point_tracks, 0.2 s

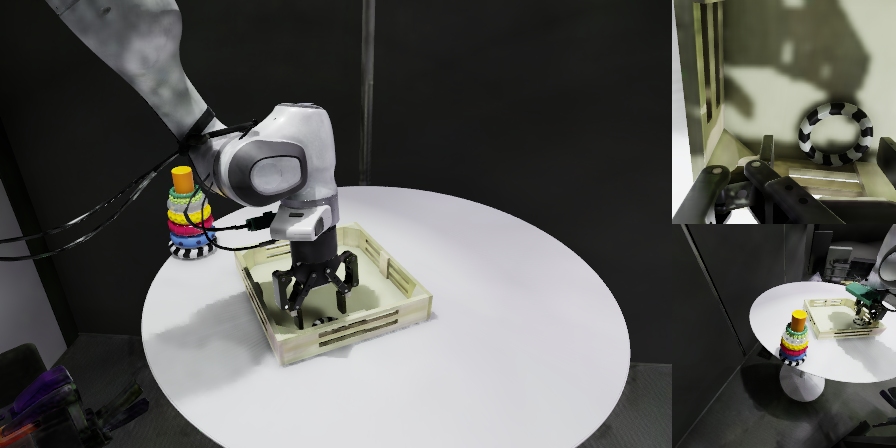R -25 156 741, 7 94 33, 87 -22 43, 77. Camera 522, 0 -88 -47
0: (314.6, 251.5, 0.701)
1: (294.3, 326.9, 0.720)
2: (346.0, 308.8, 0.762)

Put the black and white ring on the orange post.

0: (319.8, 251.7, 0.702)
1: (300.4, 327.1, 0.722)
2: (352.0, 309.0, 0.762)
